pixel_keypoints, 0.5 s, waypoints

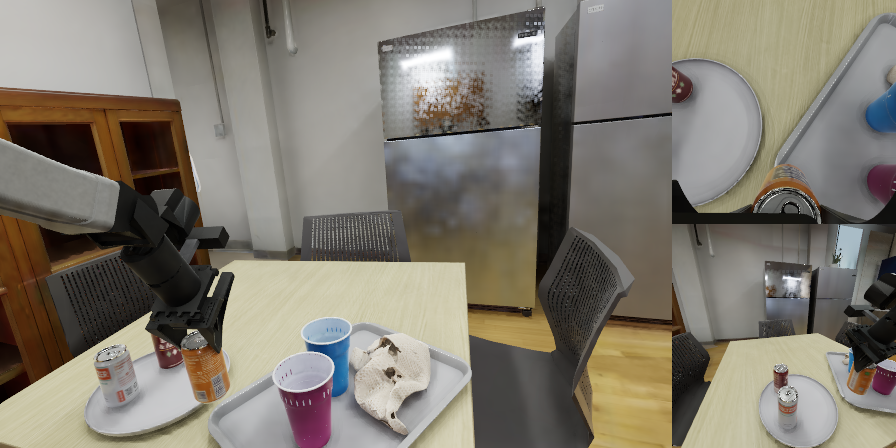R -214 191 555, 19 69 70, 97 -5 -22, 55. Camera 453, -11 -97 -23

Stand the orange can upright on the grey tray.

R362646541391701526410704536
